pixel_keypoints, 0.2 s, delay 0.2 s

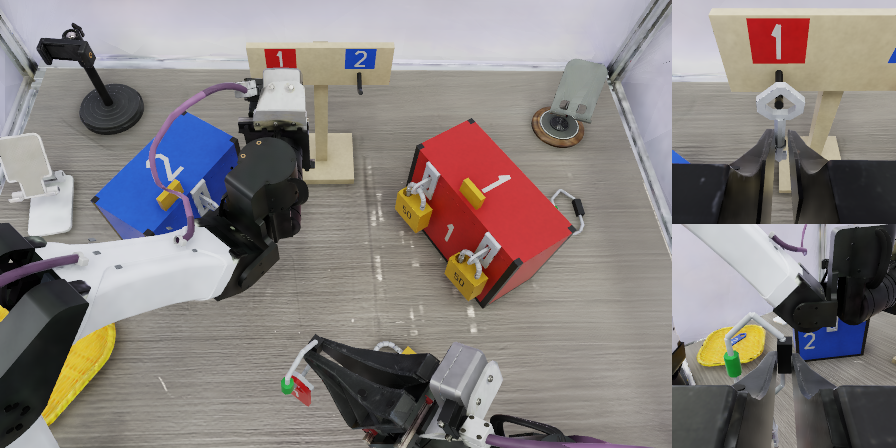R -10 120 462, -76 -65 3, 58 -66 48, 10. L -72 -148 674, -2 -87 49, 100 0 3, 10. Camera 720, 2 -48 -88

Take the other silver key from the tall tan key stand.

R588821500483705505496680495 L442459482452344482437344483
